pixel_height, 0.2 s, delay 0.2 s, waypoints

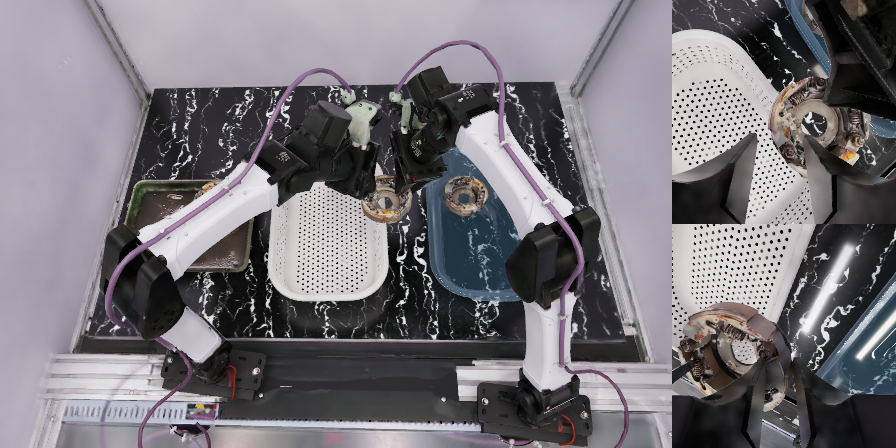R 97 776 499, -37 91 18, 89 30 34, 23. L 18 745 497, 57 66 49, 77 -21 -61, 41. Camera 973, -4 88 48, 100 4 0

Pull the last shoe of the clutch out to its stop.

R404187196501501500477 L364178233502499499501
